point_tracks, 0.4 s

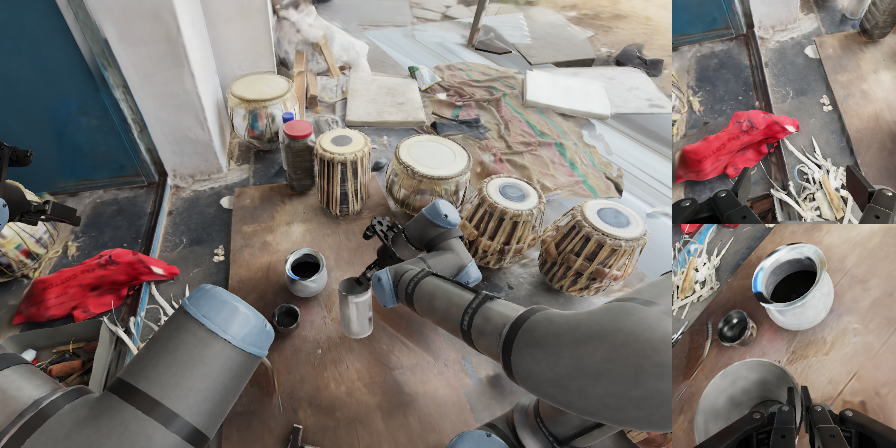R 68 153 938, -54 57 62, 55 -32 77, 9. L -577 -5 715, 3 25 97, 100 2 -3, 87. Camera 938, 1 -69 -72
0: (388.9, 258.0, 0.863)
1: (358.3, 282.7, 0.927)
2: (363.6, 277.8, 0.949)
10: (3.1, 203.8, 0.599)
11: (83.7, 222.1, 0.714)
12: (33.6, 221.3, 0.717)

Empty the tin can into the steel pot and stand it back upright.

0: (400.4, 275.2, 0.860)
1: (365.4, 288.4, 0.936)
2: (367.8, 282.9, 0.949)
